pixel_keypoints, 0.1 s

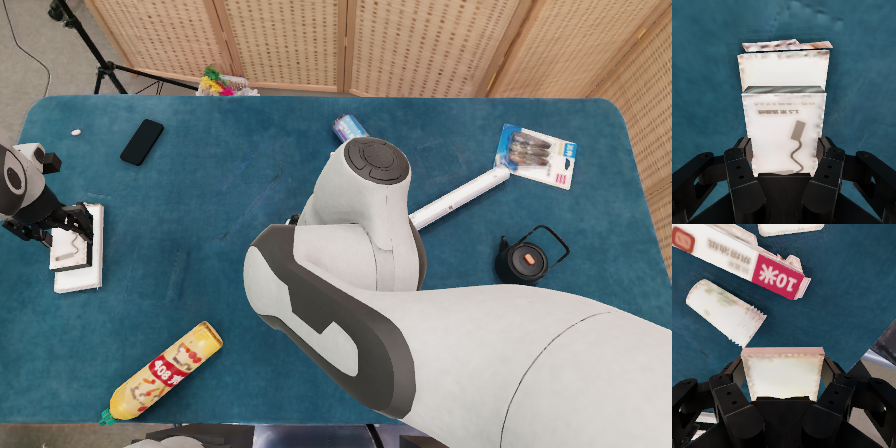R -56 85 703, -30 46 84, 37 86 -34, 74. L -523 30 847, 3 55 83, 98 -17 7, 59. Camera 853, 1 -37 -93

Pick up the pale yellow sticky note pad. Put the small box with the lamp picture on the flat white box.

R486532500460555491472600510 L201471507264516508210530505
